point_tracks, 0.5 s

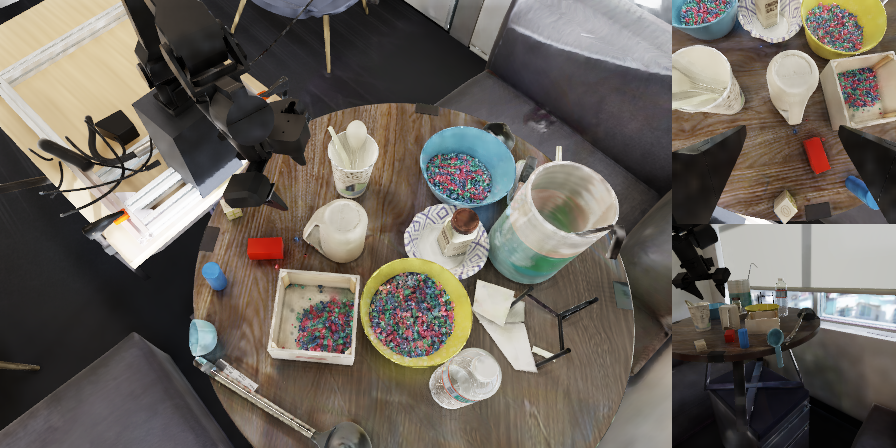R -71 -65 691, 46 56 69, -27 83 -49, 86. Camera 744, 1 -45 -89
0: (244.5, 127.6, 0.608)
1: (301.2, 156.4, 0.717)
2: (279.4, 209.8, 0.666)

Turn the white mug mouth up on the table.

0: (243.6, 169.3, 0.633)
1: (293.8, 181.6, 0.749)
2: (283.9, 238.2, 0.702)
